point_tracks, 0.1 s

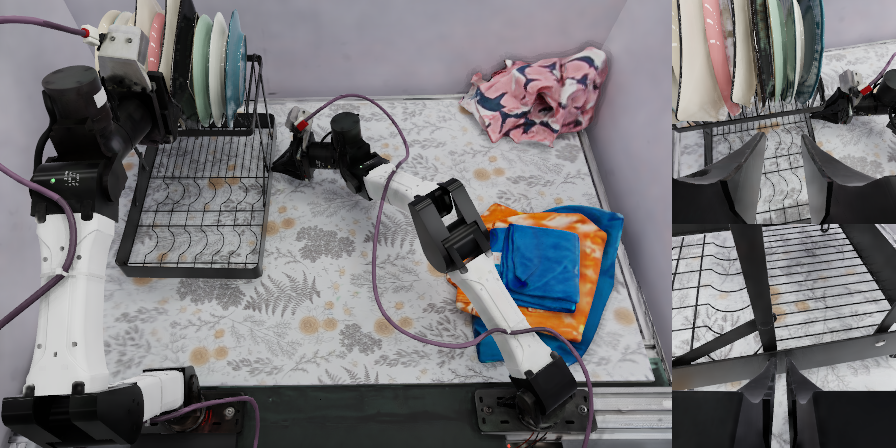R -131 -129 1127, -97 -6 23, 18 -82 54, 6. L -253 -176 766, 18 -66 73, 98 13 -12, 29. Camera 964, -2 -52 -86
0: (329.1, 166.8, 1.100)
1: (274.4, 169.3, 1.120)
2: (277.3, 160.2, 1.134)
10: (126.9, 150.6, 0.678)
11: (181.0, 107.4, 0.763)
12: (149.9, 104.0, 0.769)

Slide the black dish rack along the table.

0: (313.3, 172.0, 1.086)
1: (257.6, 175.8, 1.102)
2: (260.2, 166.4, 1.116)
10: (126.9, 150.6, 0.678)
11: (181.0, 107.4, 0.763)
12: (149.7, 104.1, 0.769)
